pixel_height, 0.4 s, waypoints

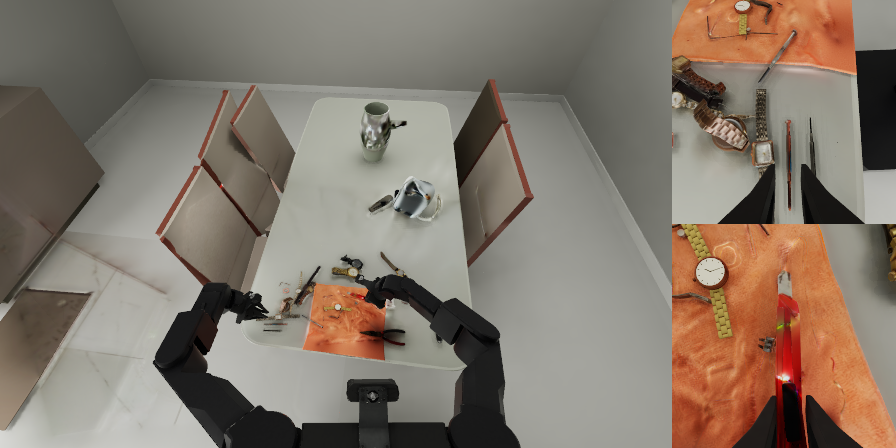R 85 1158 586, -43 89 18, 40 0 91, 17. L -295 1118 509, 73 68 -2, -3 1 -100, 16. Camera 1200, -3 77 64, 100 3 0

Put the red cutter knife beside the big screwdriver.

R368298044500500501483 L265314083500500500501
